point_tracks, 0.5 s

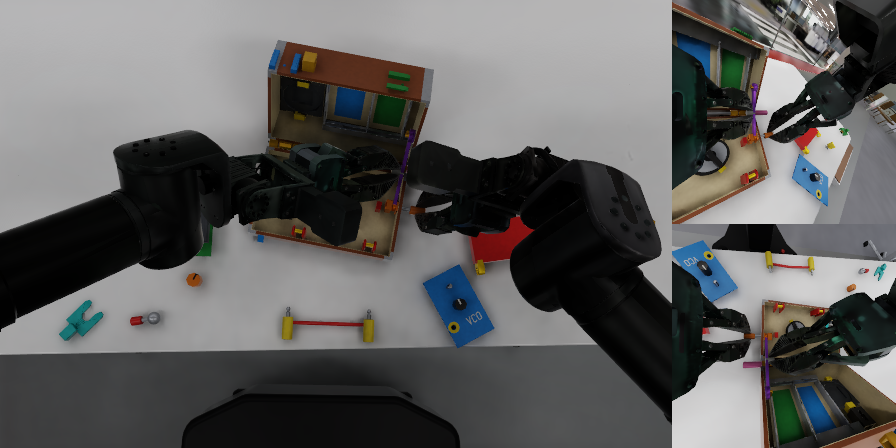R 126 -19 833, -38 9 92, 19 -97 17, 11. L 78 -75 818, 76 -14 64, -18 90 40, 10. Camera 843, 2 -17 -98
0: (473.3, 200.2, 0.722)
1: (421.4, 221.2, 0.830)
2: (424.8, 200.5, 0.835)
10: (326.1, 178.6, 0.742)
11: (389.0, 181.0, 0.824)
12: (393.6, 161.0, 0.812)

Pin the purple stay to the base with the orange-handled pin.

0: (467.3, 198.3, 0.722)
1: (416.7, 215.8, 0.830)
2: (419.0, 202.4, 0.834)
10: (326.1, 178.5, 0.742)
11: (389.7, 177.6, 0.822)
12: (392.8, 164.4, 0.814)
